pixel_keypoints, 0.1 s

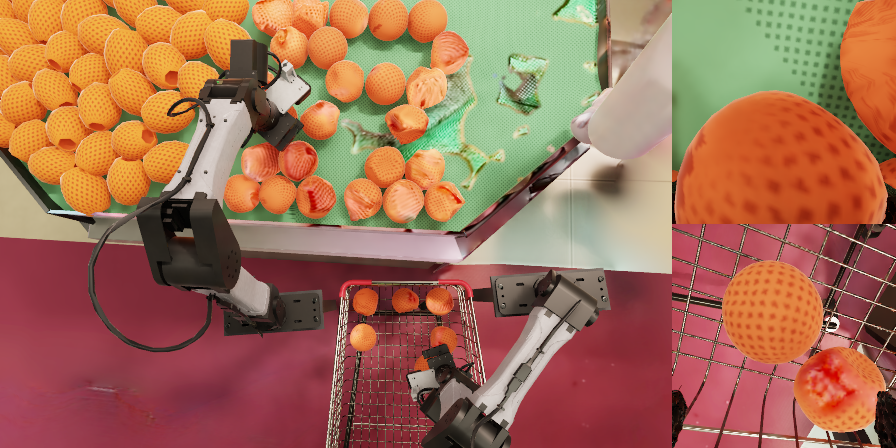R 282 400 1193, 3 16 99, -33 -93 16, 94. L -118 -205 884, 14 -8 99, 75 66 -5, 75. Camera 896, -12 -16 -98

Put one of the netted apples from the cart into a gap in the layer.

R612729502610747502595687502 L424330493460363494427321493
